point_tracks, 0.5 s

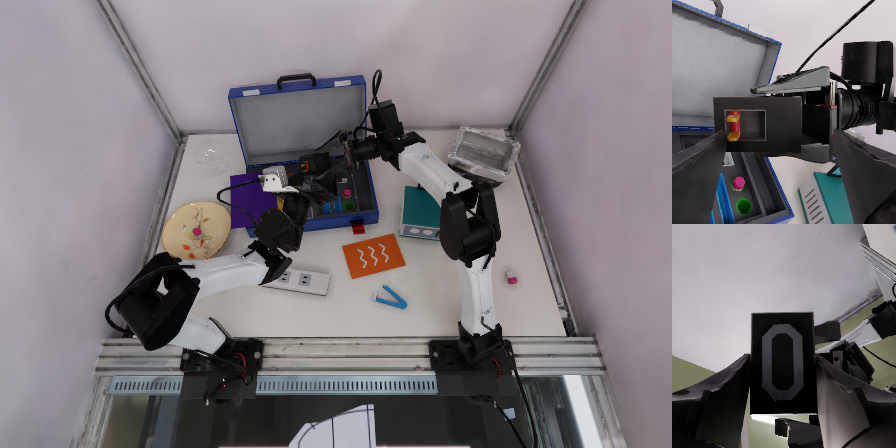R -40 -148 897, -96 19 20, 25 89 38, 46. L -47 -120 866, 20 -94 26, 81 2 -58, 84. Camera 962, -3 -50 -86
0: (368.3, 151.3, 0.873)
1: (315.8, 149.4, 0.884)
2: (323.2, 175.4, 0.910)
10: (303.9, 220.8, 0.835)
11: (333.8, 170.8, 0.836)
12: (298.6, 173.7, 0.896)

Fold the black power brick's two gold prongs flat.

0: (367.1, 151.4, 0.873)
1: (317.1, 159.1, 0.892)
2: (319.4, 167.0, 0.899)
10: (307.6, 218.5, 0.827)
11: (338.5, 168.3, 0.826)
12: (303.5, 170.7, 0.888)
